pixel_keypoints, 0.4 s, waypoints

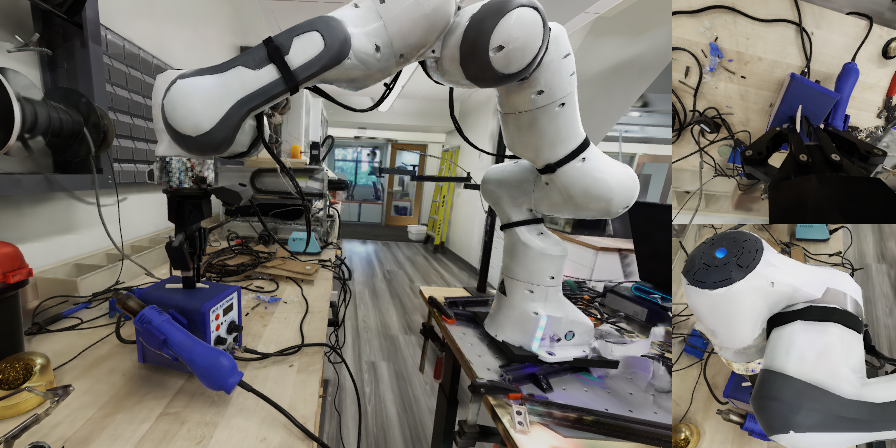R -266 102 492, -5 98 18, 16 19 -97, 21. Camera 361, 5 -98 -19

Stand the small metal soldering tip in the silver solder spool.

R365474562370560551363569565
